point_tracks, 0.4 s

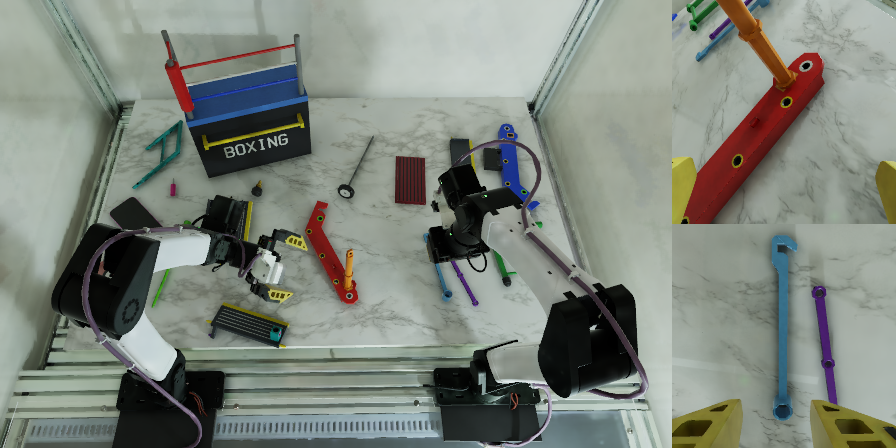R 228 59 937, -4 33 94, 98 -15 9, 33. L -86 97 957, 89 31 35, -31 95 -5, 92. Camera 946, 1 -50 -87
0: (464.9, 234.2, 0.824)
1: (434.8, 254.6, 0.934)
2: (459.7, 250.5, 0.939)
10: (240.1, 254.1, 0.916)
11: (286.8, 295.8, 0.955)
12: (303.5, 244.9, 0.960)

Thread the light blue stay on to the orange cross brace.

0: (463.6, 235.5, 0.832)
1: (435.1, 254.1, 0.944)
2: (459.5, 250.1, 0.948)
10: (240.1, 254.2, 0.916)
11: (286.7, 296.0, 0.955)
12: (303.5, 244.8, 0.960)
